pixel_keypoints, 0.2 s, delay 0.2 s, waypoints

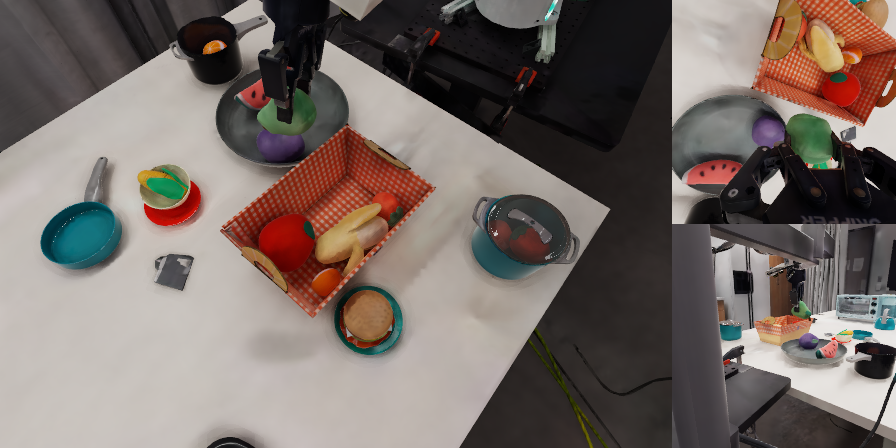R -58 -163 503, -11 68 73, -36 65 -67, 51. Camera 550, 0 -45 -89

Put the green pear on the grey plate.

R464144605465272561456284617
